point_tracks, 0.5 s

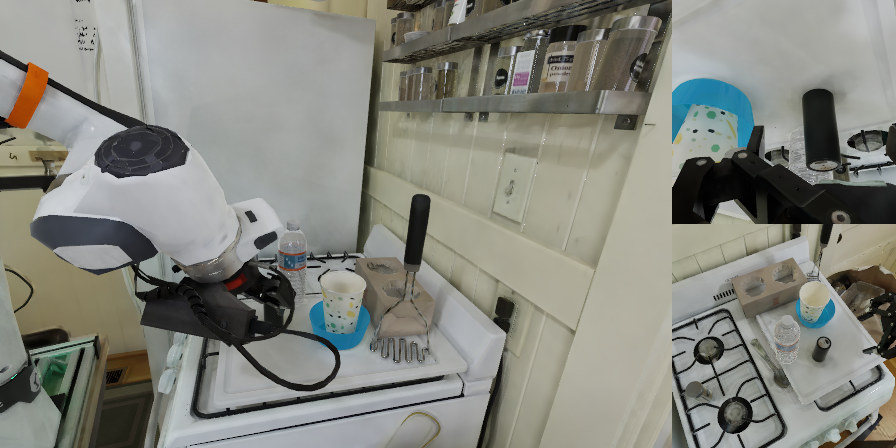R -132 138 560, 11 59 80, -97 -11 22, 86. Camera 493, 6 -94 -32
0: (232.2, 271.7, 0.465)
1: (287.3, 310.9, 0.549)
2: (229.6, 300.6, 0.572)

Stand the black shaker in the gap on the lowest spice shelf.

0: (247.2, 300.9, 0.490)
1: (294.0, 313.9, 0.598)
2: (236.4, 308.6, 0.604)
